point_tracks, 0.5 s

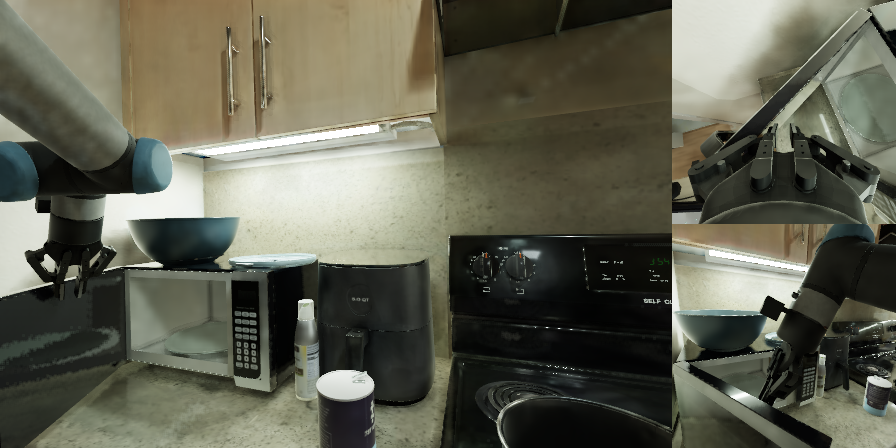R -502 121 614, -31 91 26, 63 -1 78, 19. Camera 326, -3 -100 0
0: (76.4, 230.3, 0.582)
1: (56.6, 289.8, 0.599)
2: (83.0, 286.3, 0.629)

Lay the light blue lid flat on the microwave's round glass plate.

0: (53.2, 230.5, 0.574)
1: (33.7, 290.8, 0.590)
2: (61.8, 287.3, 0.621)
